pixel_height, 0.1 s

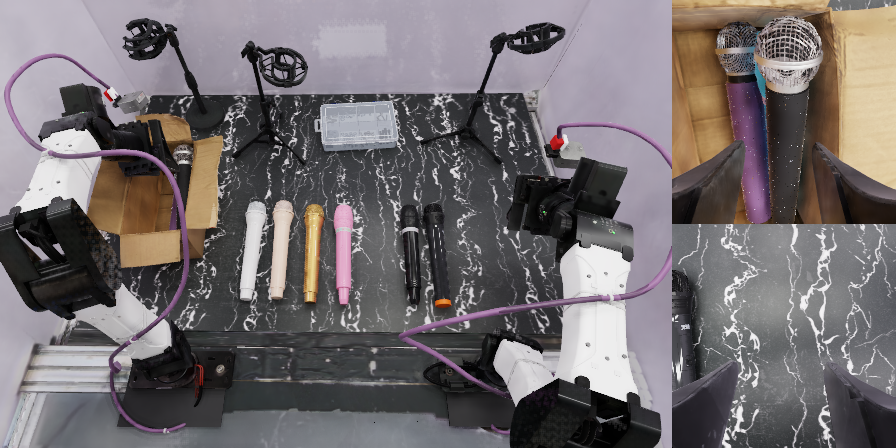R 356 657 389, 7 68 73, 100 1 -10, 61. L -384 682 529, 21 80 57, 97 -25 -1, 49. Camera 834, -1 87 49, 100 2 0

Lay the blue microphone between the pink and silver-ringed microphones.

R528214176500500500501 L171171132501501500501
